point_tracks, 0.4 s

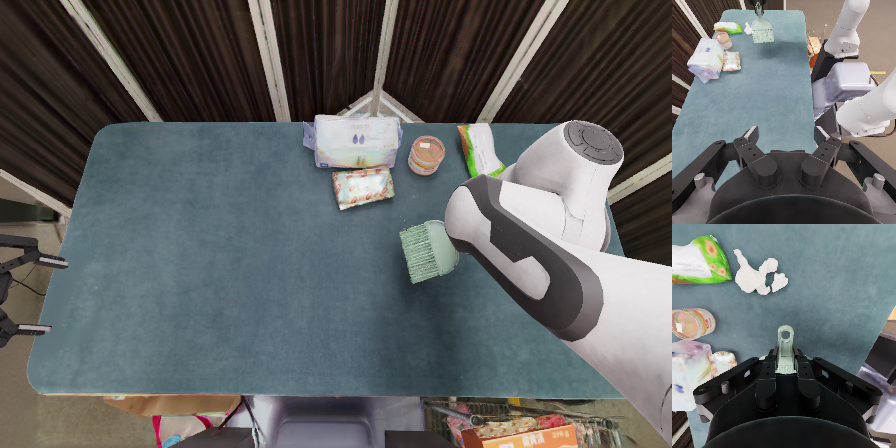R 264 21 715, -9 35 93, 18 93 -33, 20. L -414 105 529, 56 30 77, 1 93 -37, 85. Camera 850, 0 -37 -93
0: (500.2, 211.3, 0.604)
1: (466.3, 225.2, 0.722)
2: (472.5, 244.3, 0.709)
10: (-62.6, 281.1, 0.436)
11: (42.7, 333.3, 0.509)
12: (62.9, 261.2, 0.548)

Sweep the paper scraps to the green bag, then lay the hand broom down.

0: (499.1, 242.4, 0.651)
1: (456.8, 253.5, 0.761)
2: (458.1, 262.8, 0.754)
10: (-62.8, 281.1, 0.436)
11: (42.6, 333.3, 0.509)
12: (62.8, 261.2, 0.548)
